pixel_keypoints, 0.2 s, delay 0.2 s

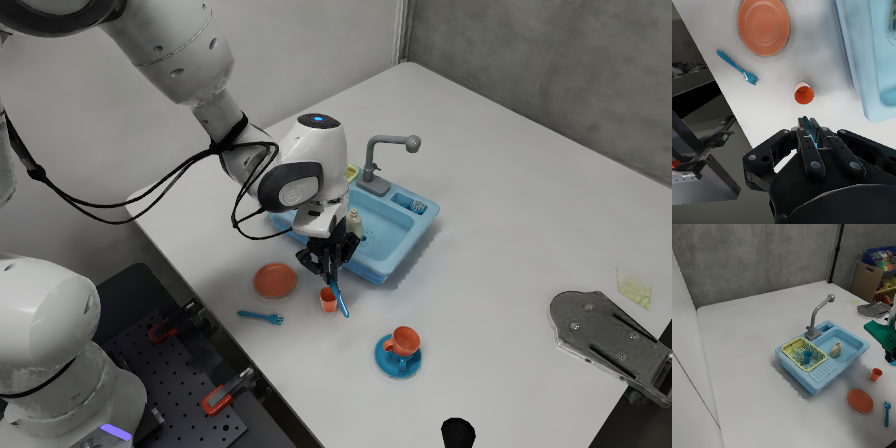R -12 107 898, 4 79 61, 88 -31 35, 14. Camera 878, 1 -67 -74

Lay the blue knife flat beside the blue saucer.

R499547504501618500509613493
